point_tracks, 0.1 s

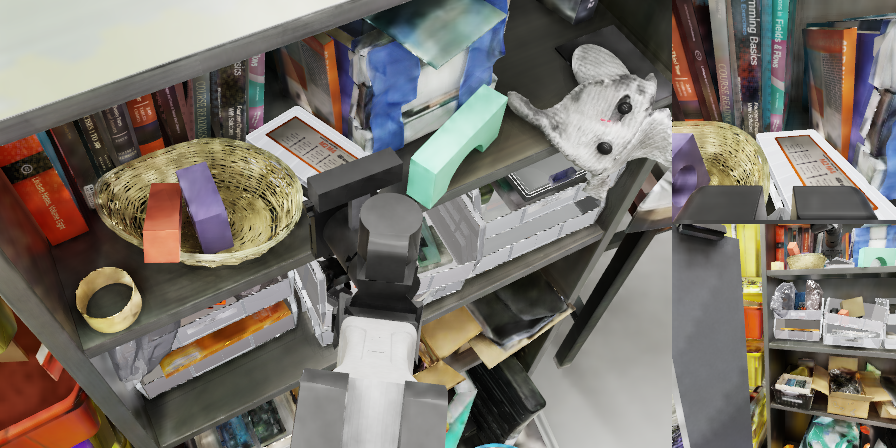R -27 -29 855, -45 -66 60, 89 -35 28, 0. Camera 1134, 0 -53 -85
0: (360.6, 270.5, 0.784)
1: (305.2, 202.0, 0.852)
2: (320.5, 196.2, 0.858)

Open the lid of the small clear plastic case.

0: (374.5, 243.1, 0.761)
1: (322.8, 166.6, 0.825)
2: (339.0, 161.4, 0.830)
